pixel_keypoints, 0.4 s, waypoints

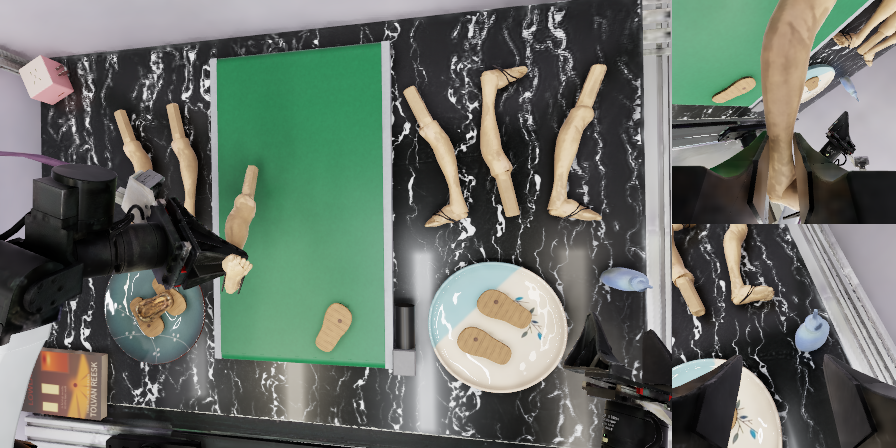R 360 134 512, 29 -92 28, 96 27 -12, 67. L -141 45 552, 69 -7 72, 49 -69 -53, 20. Camera 705, -20 1 -98

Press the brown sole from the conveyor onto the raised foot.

R720835433683668512743700531 L306569501399542510394557490
